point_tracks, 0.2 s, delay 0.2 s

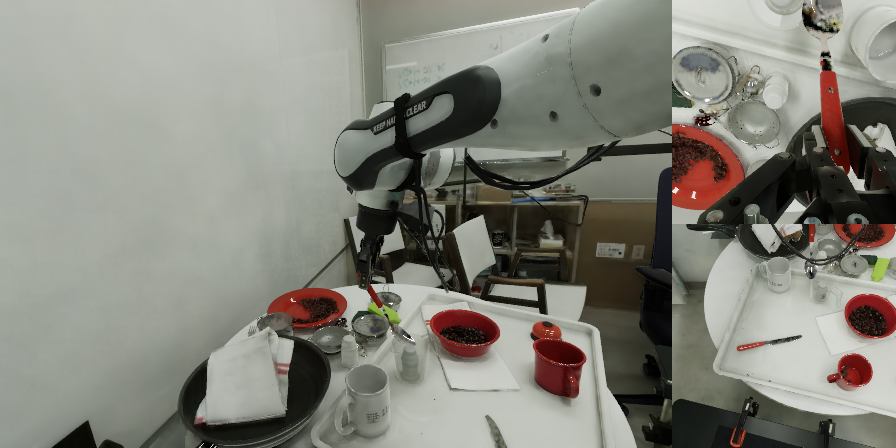R 60 116 664, -12 93 35, -34 29 -89, 17. Camera 534, -7 -97 -25
0: (374.8, 226.1, 0.622)
1: (367.6, 276.5, 0.681)
2: (362.9, 284.6, 0.647)

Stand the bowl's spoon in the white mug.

0: (368.2, 228.7, 0.574)
1: (351.5, 280.9, 0.631)
2: (347.4, 285.4, 0.614)
